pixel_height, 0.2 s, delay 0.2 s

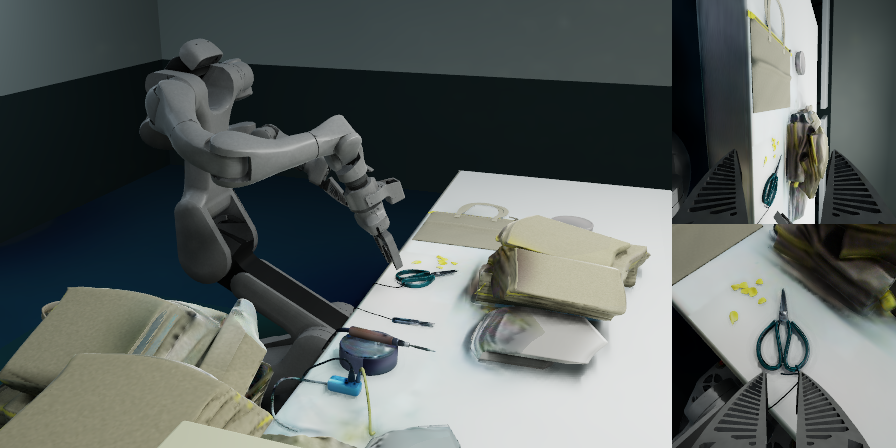R 147 740 1753, 39 91 16, 39 -1 -92, 40. L 75 651 2085, 86 39 -33, 36 -92 -14, 119. Camera 808, 0 34 94, 100 0 0

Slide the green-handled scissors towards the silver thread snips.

R405264052500500500501 L361189157500500500499
